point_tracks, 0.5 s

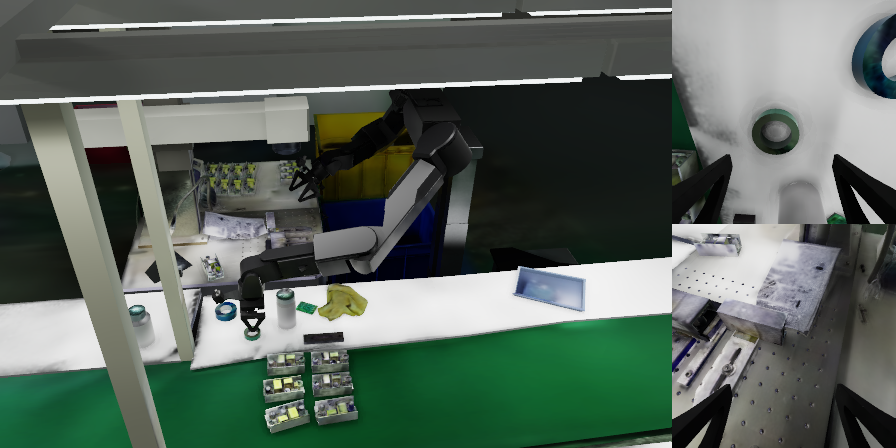R -141 -109 2122, -73 68 3, -45 -51 73, 80. L -239 269 1684, -6 83 55, -17 -55 81, 80. Camera 1210, 0 -83 -56
0: (321.1, 170.6, 2.118)
1: (302.3, 200.2, 2.085)
2: (291.2, 187.0, 2.158)
10: (251.4, 285.9, 1.618)
11: (251.1, 306.7, 1.725)
12: (253.2, 330.8, 1.644)

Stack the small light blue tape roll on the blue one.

0: (321.1, 170.7, 2.118)
1: (302.4, 200.3, 2.085)
2: (291.2, 187.1, 2.158)
10: (253.3, 289.1, 1.621)
11: (251.3, 309.7, 1.728)
12: (252.8, 334.0, 1.646)
